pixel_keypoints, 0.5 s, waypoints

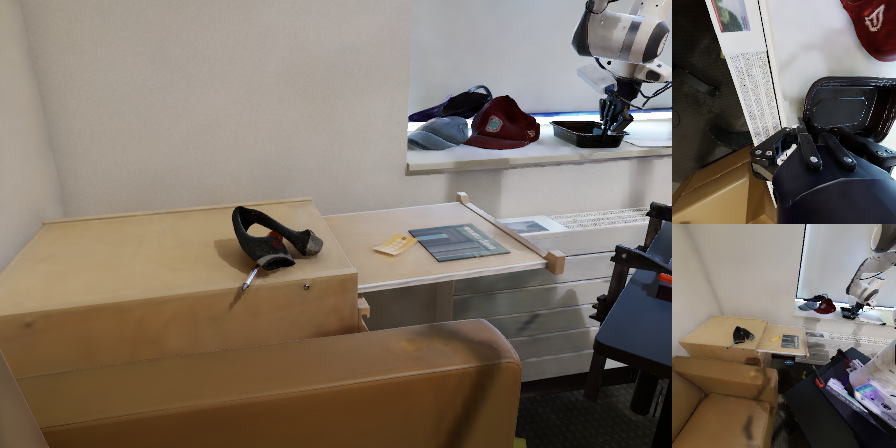R 714 -230 1326, 0 81 59, -2 -59 81, 12. Camera 341, -1 -94 -35

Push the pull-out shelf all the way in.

R783307501773380492763364510
